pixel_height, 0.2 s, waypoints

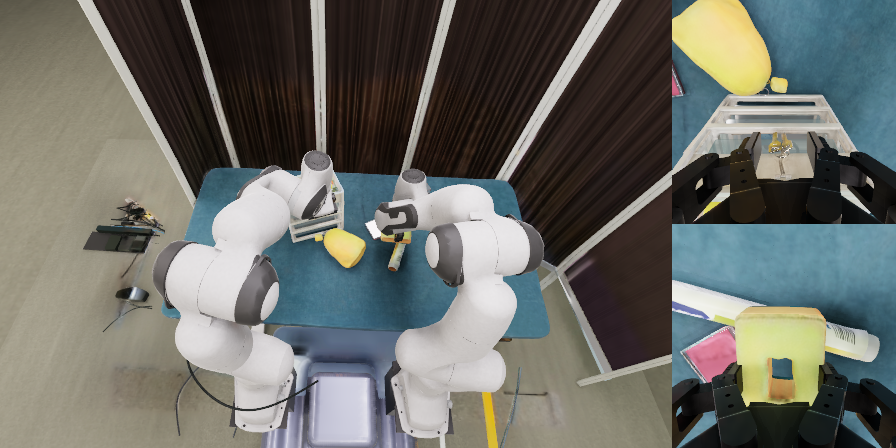R 240 1139 698, 1 100 2, -11 2 -99, 58. L -64 1007 696, -7 98 19, -95 -1 -31, 42. Camera 1241, 1 84 54, 100 -1 0

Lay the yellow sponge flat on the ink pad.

R391223095497471501460 L315211234500500500499
